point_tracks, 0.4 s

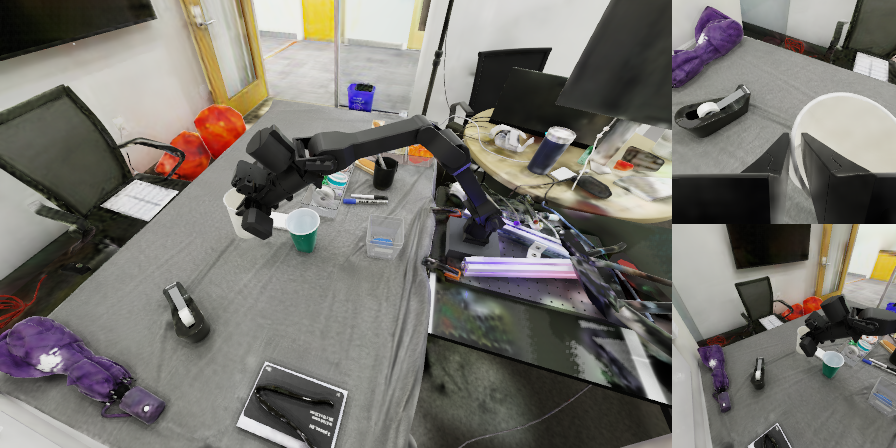R -214 -30 597, -81 38 45, -6 -81 59, 8. Camera 667, 0 -67 -74
0: (278.9, 187.1, 0.543)
1: (240.0, 215.7, 0.589)
2: (241.9, 206.1, 0.605)

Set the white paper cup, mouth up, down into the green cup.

0: (307.1, 176.4, 0.549)
1: (270.3, 207.2, 0.603)
2: (271.6, 198.0, 0.619)
